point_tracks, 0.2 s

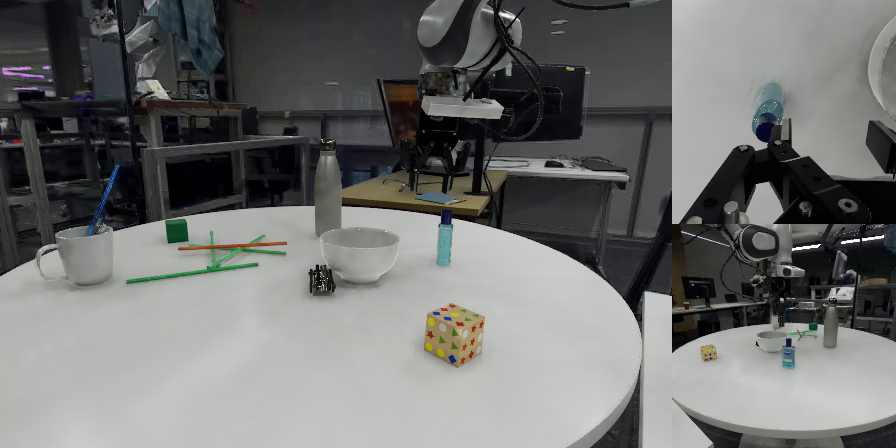R 187 -69 829, -6 97 24, -99 -3 -14, 62. Camera 302, 0 -97 -24
0: (436.9, 127.4, 0.800)
1: (449.3, 189.9, 0.835)
2: (409.8, 188.3, 0.823)

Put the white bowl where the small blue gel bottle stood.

0: (425.1, 135.2, 0.781)
1: (436.9, 199.4, 0.815)
2: (396.3, 196.6, 0.805)
